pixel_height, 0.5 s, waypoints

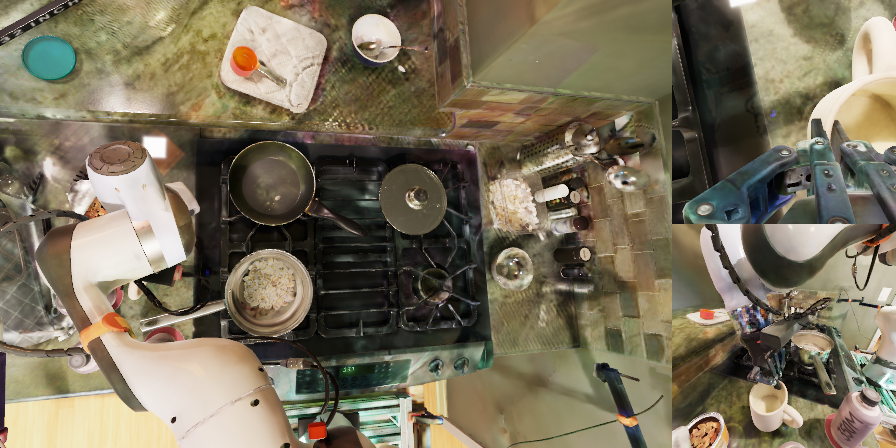R -187 825 26, -3 92 -38, -98 4 17, 9. Camera 929, 22 96 14, 97 -23 0

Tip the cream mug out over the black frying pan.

R161260077497501505491
